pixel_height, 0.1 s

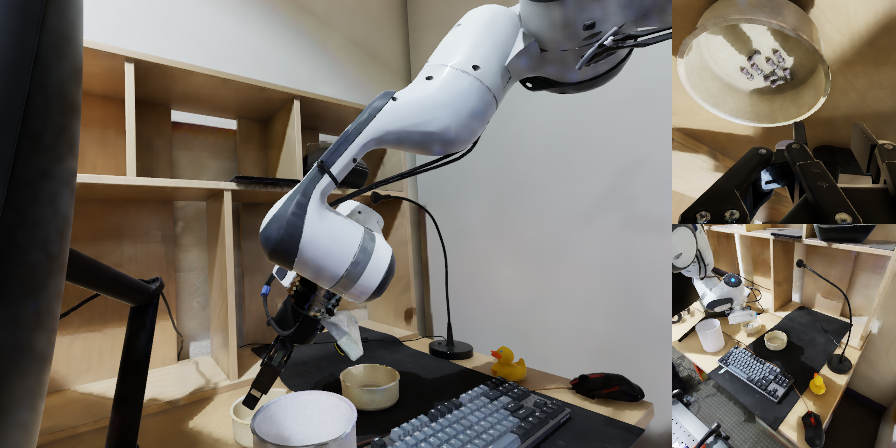R -142 238 538, -55 83 5, -2 5 -100, 40. Camera 331, 0 -5 100, 100 5 0

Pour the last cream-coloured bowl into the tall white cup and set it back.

R256400082500500500501
